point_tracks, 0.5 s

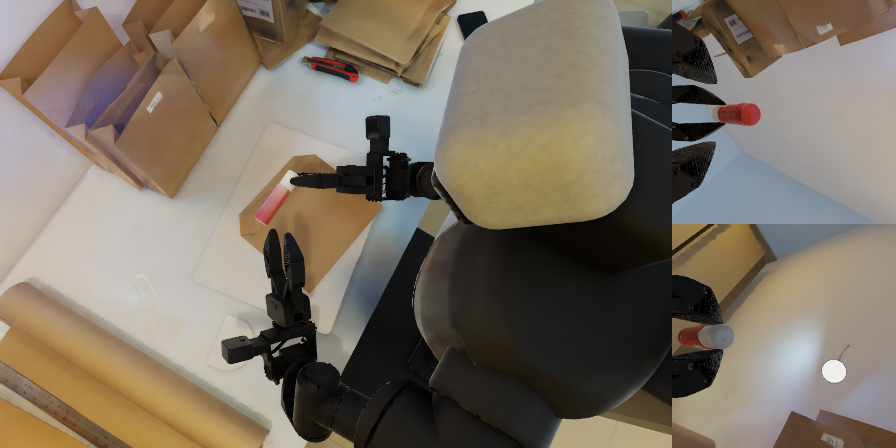R -78 -78 761, -84 7 -54, -54 -12 83, 24. L -101 19 761, -8 -98 -18, 54 11 -83, 58. Camera 949, 0 -28 -96
0: (347.5, 179.7, 0.825)
1: (298.6, 181.3, 0.742)
2: (287.4, 180.4, 0.779)
10: (287.0, 297.4, 0.783)
11: (290.2, 237.6, 0.728)
12: (271.5, 231.9, 0.793)

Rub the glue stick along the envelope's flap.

0: (347.5, 179.6, 0.825)
1: (295.4, 181.0, 0.752)
2: (290.4, 180.6, 0.769)
10: (283.6, 270.1, 0.772)
11: (286.6, 207.6, 0.717)
12: (268.4, 204.0, 0.782)
